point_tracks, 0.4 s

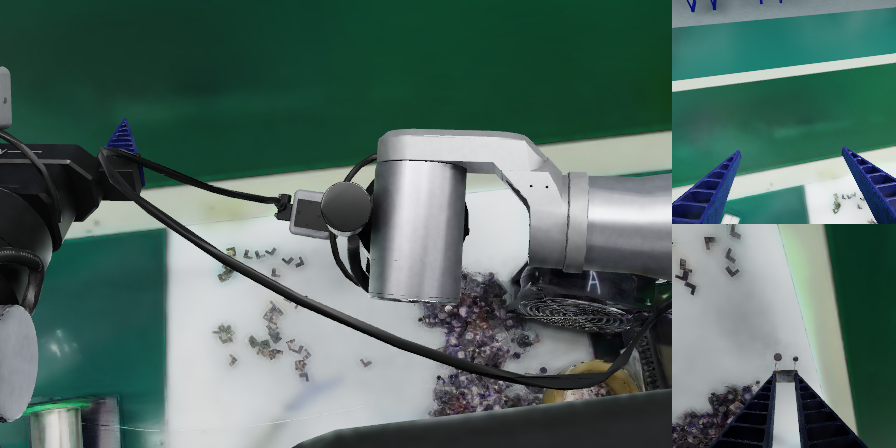R 66 6 882, -5 5 100, 15 -99 5, 20. L -230 -82 701, 4 -62 79, 100 2 -4, 103. Camera 906, 0 -26 -97
0: (414.5, 224.3, 0.762)
1: (395.5, 248.7, 0.881)
2: (401.2, 210.8, 0.883)
10: (10.7, 212.5, 0.607)
11: (133.7, 127.0, 0.699)
12: (-11.7, 124.7, 0.704)

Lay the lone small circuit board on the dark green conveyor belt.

0: (421.9, 167.5, 0.780)
1: (402.1, 180.6, 0.899)
2: (403.3, 162.0, 0.899)
